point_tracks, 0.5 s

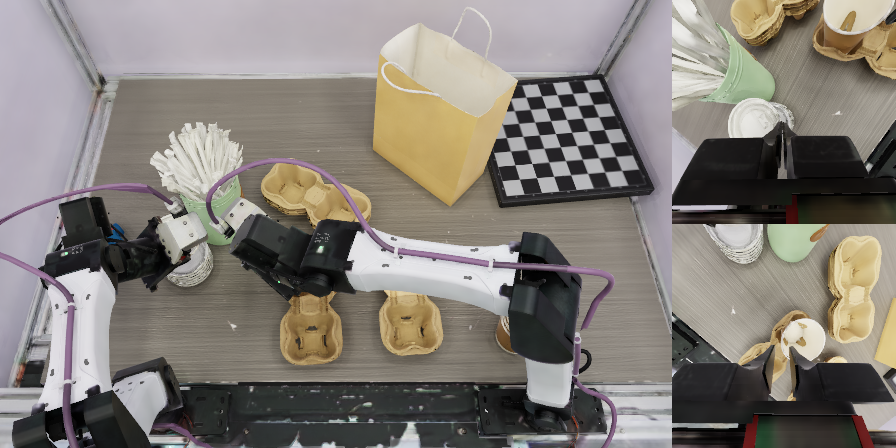R -82 76 888, -37 -3 93, 62 -76 22, 23. L -251 54 920, 58 -14 80, 49 84 -21, 3. Camera 951, -1 -49 -87
0: (309.0, 280.7, 0.776)
1: (276.5, 281.9, 0.883)
2: (293.5, 261.3, 0.893)
10: (120.9, 271.5, 0.824)
11: (188.2, 262.0, 0.918)
12: (182.2, 250.4, 0.922)

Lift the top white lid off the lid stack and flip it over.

0: (356.7, 287.3, 0.756)
1: (290.3, 293.0, 0.842)
2: (334.4, 240.9, 0.869)
10: (134.6, 266.2, 0.799)
11: (204.3, 262.9, 0.890)
12: (198.1, 253.1, 0.898)
